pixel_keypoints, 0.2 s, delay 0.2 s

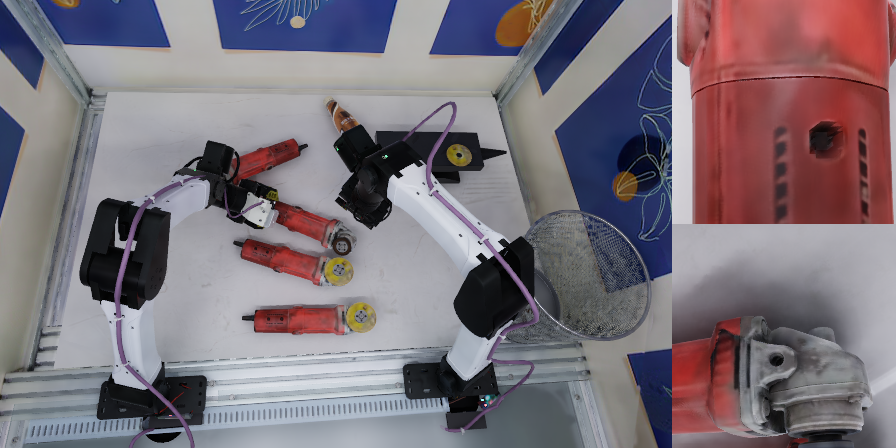R 43 -25 870, -17 27 95, 78 62 -4, 39. L -158 -36 977, 64 20 75, -37 93 7, 50. Camera 925, 9 -39 -91

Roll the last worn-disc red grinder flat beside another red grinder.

R533454500508469500531497500 L396452497432488494437472501
